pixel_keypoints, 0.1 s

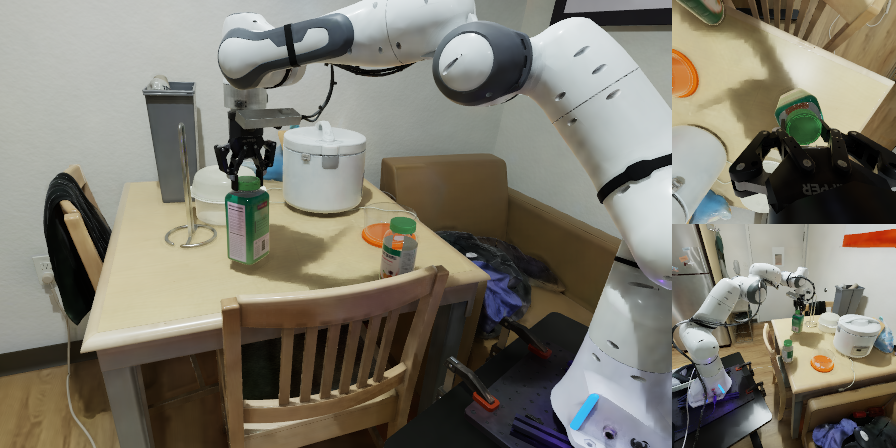R -202 -89 935, -6 92 38, -76 21 -62, 58. Camera 531, 5 -91 -42

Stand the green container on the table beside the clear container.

R411379514420454504406458532
